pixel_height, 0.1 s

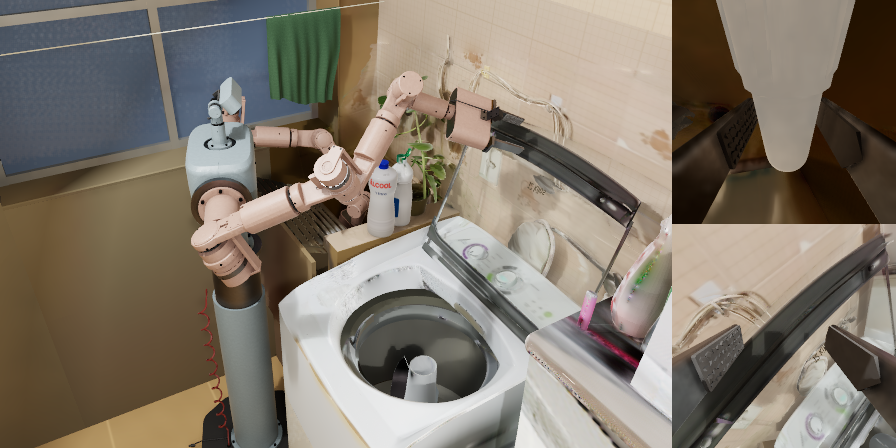R 458 657 1359, 94 33 -1, -16 45 -88, 82. L 31 1480 1965, -25 94 23, -61 -34 72, 56. Camera 1603, 0 56 83, 100 0 0

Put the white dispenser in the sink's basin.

R517135946500500500500 L346258088488494492459
